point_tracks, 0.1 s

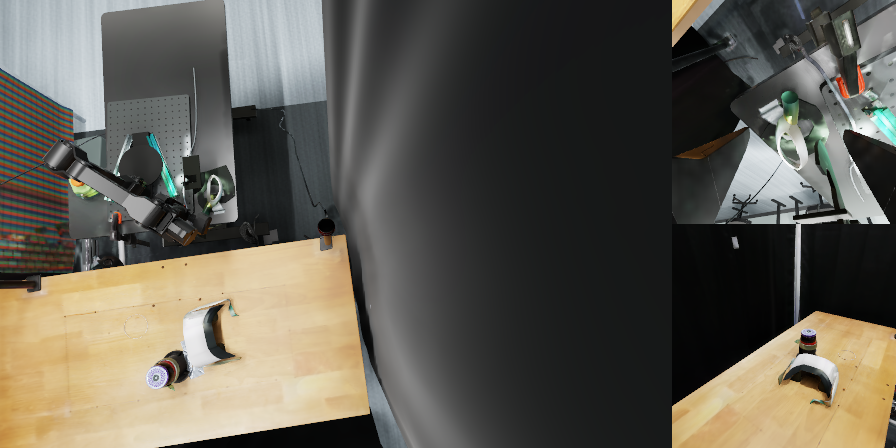R -470 -40 1190, 13 -12 98, -91 -42 7, 86. Camera 1259, 0 -16 -99
0: (172.3, 215.4, 1.072)
1: (207.4, 218.6, 1.187)
2: (179.1, 205.2, 1.194)

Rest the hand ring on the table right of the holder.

0: (172.8, 214.4, 1.075)
1: (207.3, 217.7, 1.190)
2: (179.1, 203.9, 1.196)
